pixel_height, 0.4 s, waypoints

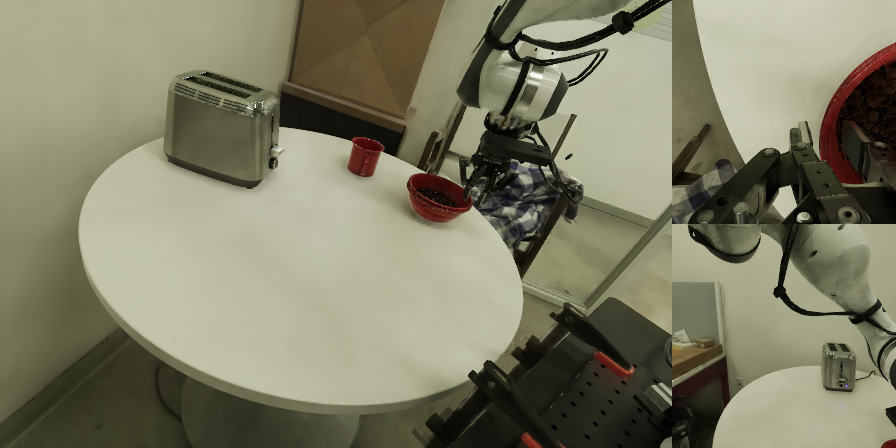R 425 357 760, 4 100 -2, -98 4 18, 30. Camera 433, 13 55 83, 97 -23 0

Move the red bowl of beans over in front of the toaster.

R472198071501502498499
